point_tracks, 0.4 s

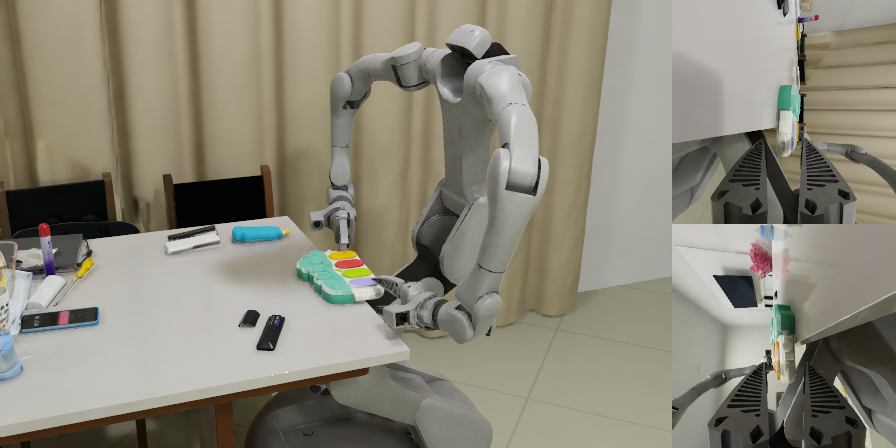R 23 79 2137, 4 51 -86, -1 86 51, 66. L 105 171 1892, -52 -11 85, -9 -98 -19, 65. Camera 827, 0 -94 -34
0: (342.4, 230.5, 2.240)
1: (344.5, 239.4, 2.115)
2: (344.1, 265.8, 2.158)
10: (408.4, 303.9, 1.791)
11: (377.5, 277.3, 1.884)
12: (380.4, 310.7, 1.900)

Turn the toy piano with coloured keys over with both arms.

0: (343.9, 233.6, 2.227)
1: (346.0, 242.8, 2.102)
2: (345.8, 269.2, 2.145)
10: (403.9, 301.7, 1.811)
11: (373.6, 275.3, 1.904)
12: (376.7, 308.6, 1.921)
